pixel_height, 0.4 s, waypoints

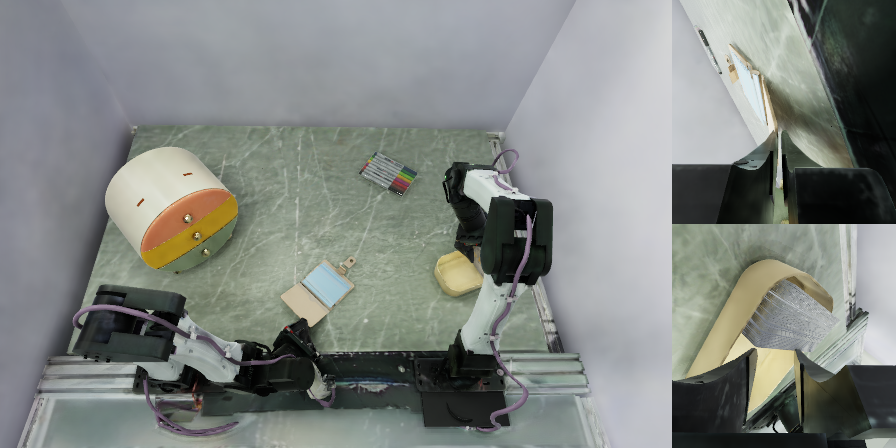R 395 892 457, 53 83 -18, 75 -55 -35, 36. L -38 923 287, 53 56 63, -41 83 -39, 3. Camera 948, 3 85 52, 100 -4 0

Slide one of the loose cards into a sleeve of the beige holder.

R480257053499500500501 L305327016502498494497
